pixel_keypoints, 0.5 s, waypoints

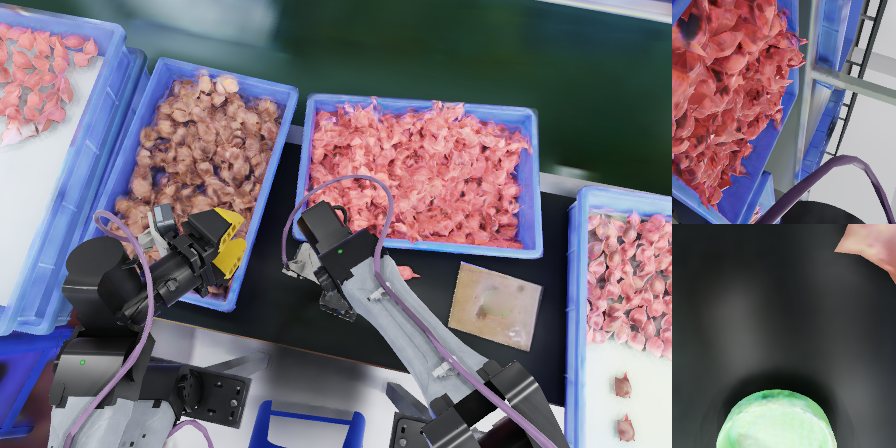R 22 109 728, 0 26 96, 38 -89 24, 56. L -143 13 593, 67 -54 52, 8 -64 -77, 49. Camera 772, 0 -25 -97

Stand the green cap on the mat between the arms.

R518578449505627457523560459 L327590500398489497403536503
